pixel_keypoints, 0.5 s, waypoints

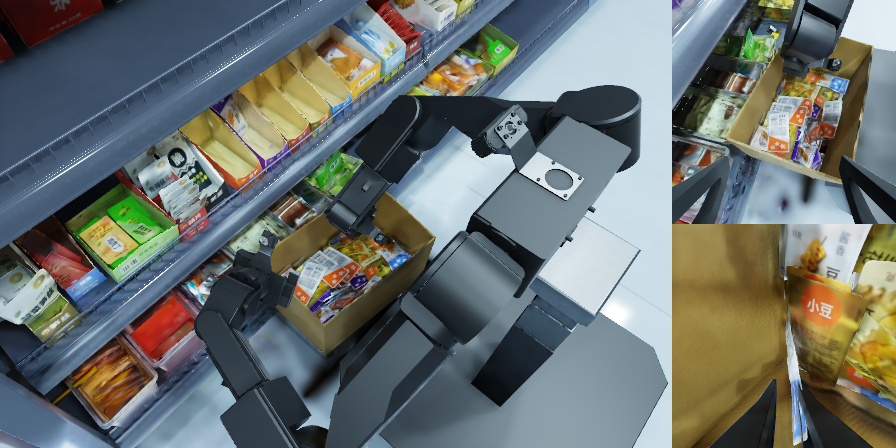R 80 -7 1390, 37 12 92, -61 78 14, 15. L -116 89 1047, 35 -22 91, 89 39 -25, 84. Camera 1455, 0 -56 -83

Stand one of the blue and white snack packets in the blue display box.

R513487498531490499526502497 L414595499464581500423551499
